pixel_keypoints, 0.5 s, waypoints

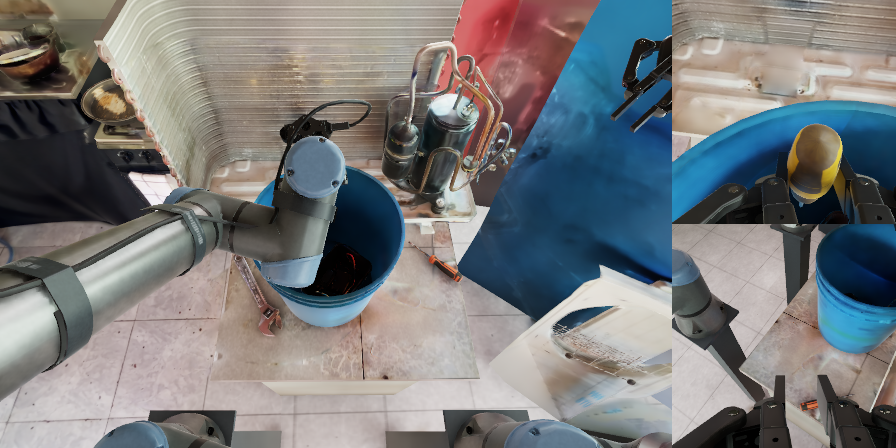R 420 -152 495, -55 72 42, -56 -69 45, 24. L -53 -83 729, -9 -4 99, 99 -14 8, 31. Camera 875, 2 -51 -86

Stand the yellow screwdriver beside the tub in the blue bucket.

R867224501804353503778330499 L488461559489464548480465552
